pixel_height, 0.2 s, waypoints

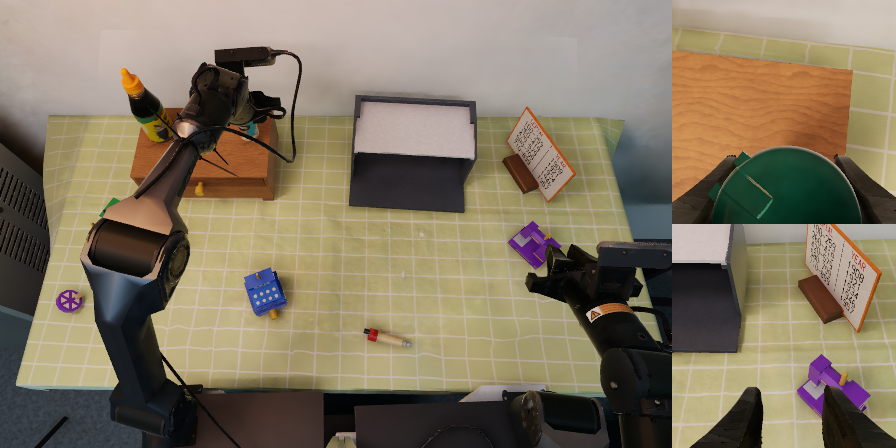R 323 619 225, 4 57 82, 100 1 -5, 26. L -179 680 527, -7 88 48, 99 2 11, 37. Camera 861, -1 91 40, 100 1 0

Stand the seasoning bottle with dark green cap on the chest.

R563254243500500500499 L243110186503499498463
